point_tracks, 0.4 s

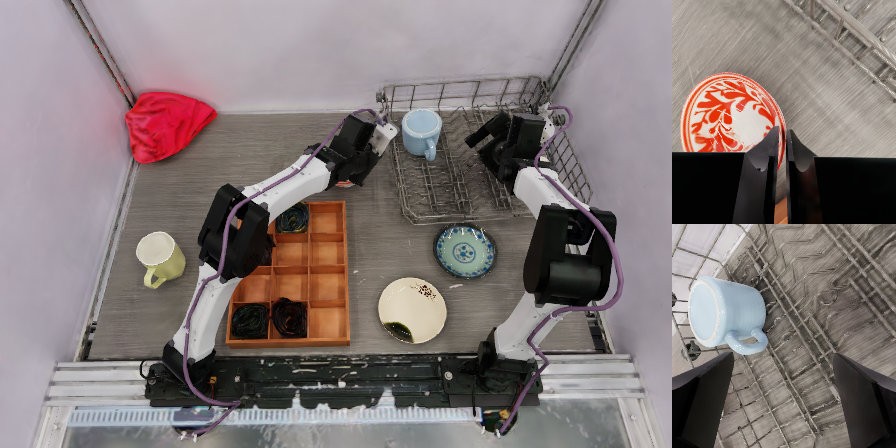R 349 -174 1039, 7 -43 90, 71 66 26, 80. L 66 -133 1079, 41 -17 90, 72 66 -20, 2. Camera 965, -2 -49 -87
0: (495.5, 166.7, 0.931)
1: (469.4, 136.0, 1.026)
2: (495.4, 165.5, 1.052)
10: (343.6, 173.5, 0.971)
11: (366.0, 172.9, 1.077)
12: (359.4, 167.2, 1.081)

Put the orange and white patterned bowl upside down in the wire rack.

0: (471.5, 177.1, 0.913)
1: (437.7, 133.3, 0.967)
2: (453.4, 162.0, 1.033)
10: (327.5, 160.4, 0.891)
11: (366.0, 144.4, 0.964)
12: (358.8, 141.7, 0.974)
